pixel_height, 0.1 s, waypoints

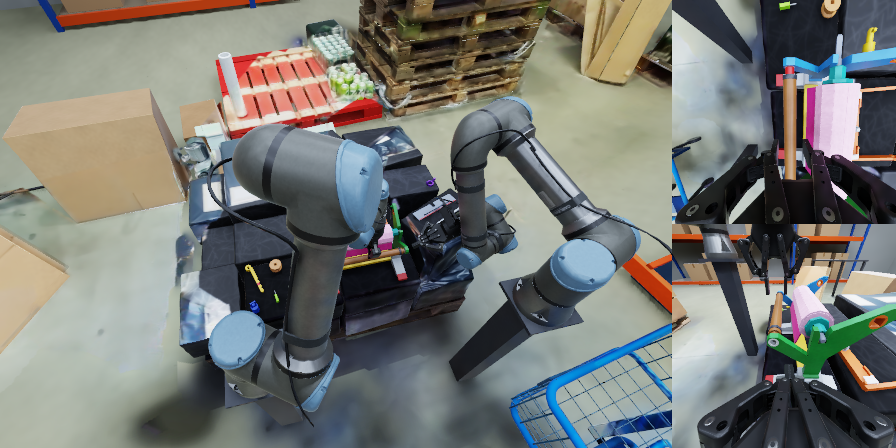R 284 1014 675, -84 50 -19, -22 0 98, 0. L 105 944 607, 0 100 1, -22 -1 98, 40. Camera 1146, -1 79 61, 100 1 0

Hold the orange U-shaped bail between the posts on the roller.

R416245133500500500500 L369250207500500499501
